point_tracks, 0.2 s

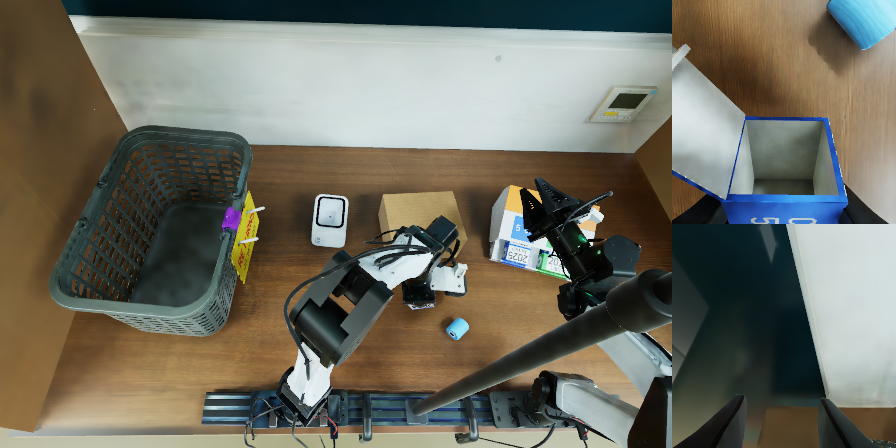R 388 -68 785, -38 -87 32, -27 44 86, 38. L 193 164 920, 23 52 82, -3 85 -53, 42. Camera 940, 4 -54 -84
0: (568.1, 243.4, 0.746)
1: (543.9, 181.8, 0.760)
2: (523.4, 196.9, 0.810)
10: (416.4, 273.1, 0.822)
11: (420.8, 307.9, 0.904)
12: (418.6, 282.7, 0.937)

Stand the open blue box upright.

0: (568.1, 243.4, 0.746)
1: (543.9, 181.8, 0.760)
2: (523.3, 196.9, 0.810)
10: (402.4, 276.5, 0.833)
11: (419.1, 312.1, 0.902)
12: (418.2, 289.6, 0.934)
